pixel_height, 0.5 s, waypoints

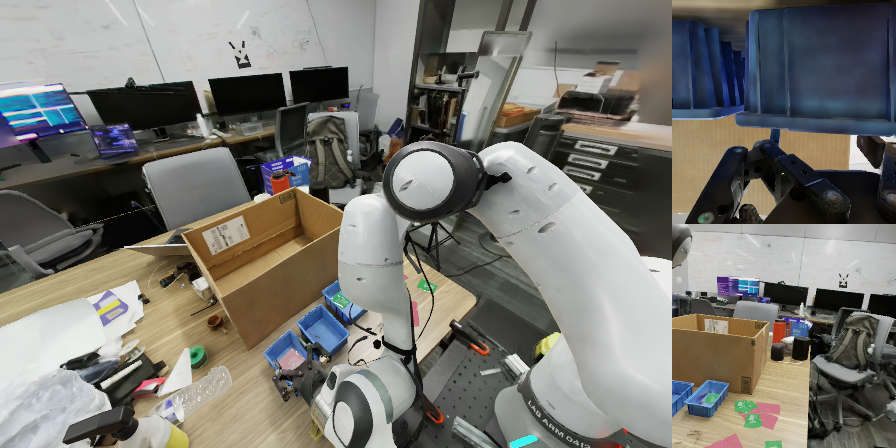R -163 659 332, -64 23 73, -75 0 -66, 70. Camera 738, -3 59 81, 100 5 0

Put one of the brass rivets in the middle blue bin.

R291349109500500500501
